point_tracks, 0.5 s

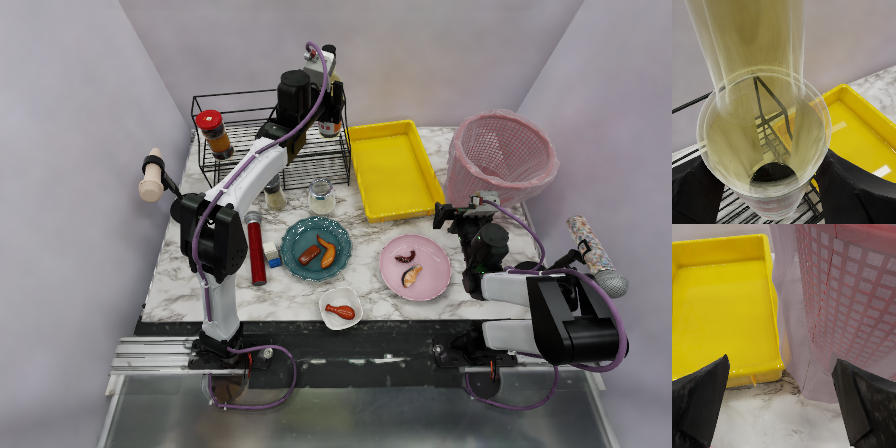R 324 -53 864, -4 -85 52, 100 -3 2, 88. L -16 -324 813, 41 -72 57, 91 36 -20, 65. Camera 852, 0 -49 -87
0: (465.9, 243.4, 0.801)
1: (435.2, 205.1, 0.862)
2: (474.3, 204.0, 0.865)
10: (308.1, 123.0, 0.745)
11: (344.7, 102.7, 0.805)
12: (314.9, 93.3, 0.822)

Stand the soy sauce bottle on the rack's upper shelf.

0: (465.9, 243.4, 0.801)
1: (435.2, 205.1, 0.862)
2: (474.3, 203.9, 0.865)
10: (309.0, 132.4, 0.773)
11: (336.4, 108.9, 0.836)
12: (321.2, 104.5, 0.844)
